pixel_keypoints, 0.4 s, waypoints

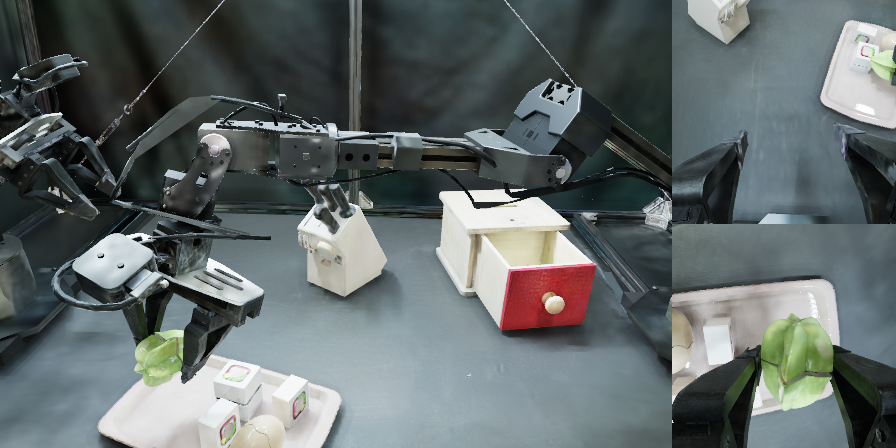R -164 135 536, -28 93 24, -87 -35 34, 40. L -285 -30 662, 76 59 27, 2 38 -92, 69. Camera 416, 0 -92 -40

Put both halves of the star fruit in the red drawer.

R418448511412636507370609497 L176369500
